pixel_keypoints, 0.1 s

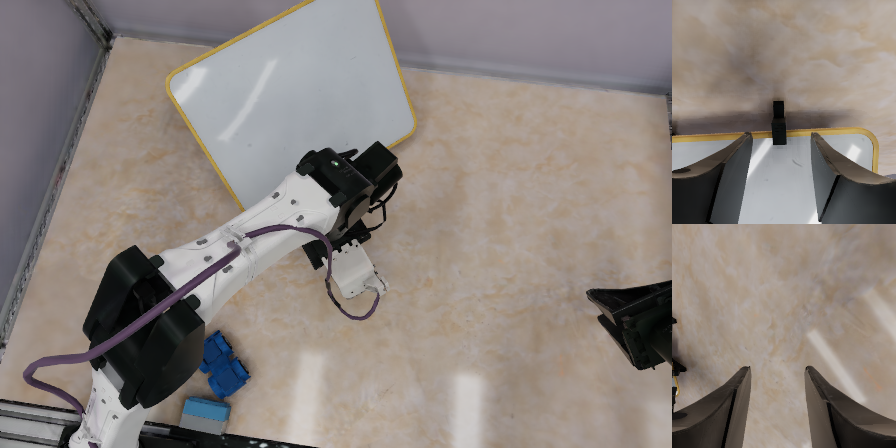R 376 114 627, 2 -37 93, 50 81 31, 45. L -38 -14 747, -12 21 97, -85 49 -20, 45. Camera 757, -1 -33 -95

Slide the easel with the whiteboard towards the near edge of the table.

R824707500760594499776650501 L479457536457500531492470531
